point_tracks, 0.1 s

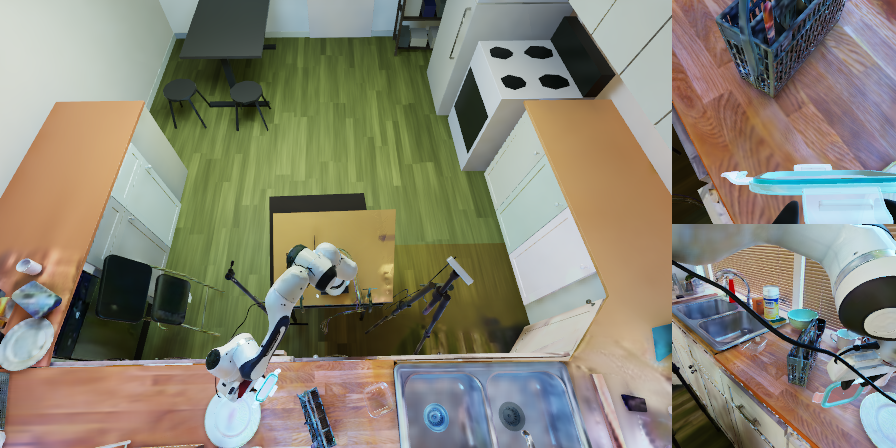R -334 680 1356, 29 61 74, -54 74 -40, 48. Camera 1701, 0 -48 -88
0: (243.8, 375.5, 1.267)
1: (263.0, 375.2, 1.369)
2: (253.0, 390.0, 1.342)

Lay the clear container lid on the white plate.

0: (237.7, 382.1, 1.253)
1: (253.2, 388.3, 1.342)
2: (248.9, 392.8, 1.334)
